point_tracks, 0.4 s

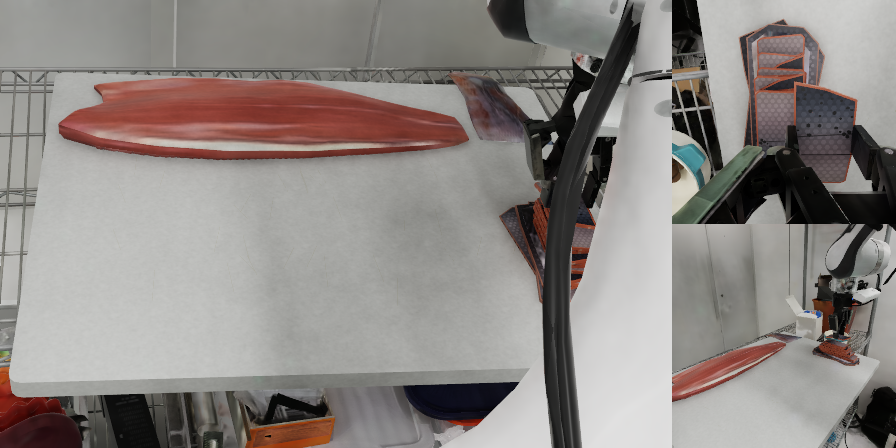R 255 -31 1016, -10 75 65, -99 -1 -14, 43. Camera 744, 13 -75 -64
0: (599.7, 103.9, 0.938)
1: (595.5, 196.0, 1.020)
2: (540.7, 194.9, 1.011)

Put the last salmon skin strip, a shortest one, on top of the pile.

0: (612.5, 115.2, 0.972)
1: (588.3, 203.2, 1.051)
2: (569.1, 202.5, 1.048)
